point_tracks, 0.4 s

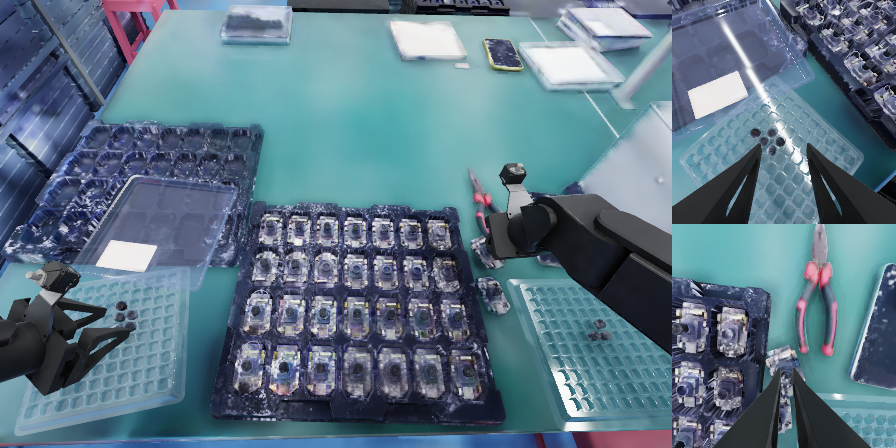R 273 33 549, -4 23 97, 100 -8 6, 12. L -317 141 443, 32 3 95, 83 47 -29, 51. Camera 518, 3 -55 -83
0: (540.3, 227.8, 0.432)
1: (484.9, 243.8, 0.548)
2: (502.9, 242.3, 0.550)
10: (-6.6, 356.2, 0.329)
11: (124.9, 339.4, 0.432)
12: (93.1, 311.0, 0.453)

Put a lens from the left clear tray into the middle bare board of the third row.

0: (540.2, 227.8, 0.432)
1: (486.8, 243.6, 0.548)
2: (501.0, 242.4, 0.549)
10: (-10.6, 351.0, 0.336)
11: (118.6, 336.5, 0.441)
12: (86.1, 308.8, 0.461)
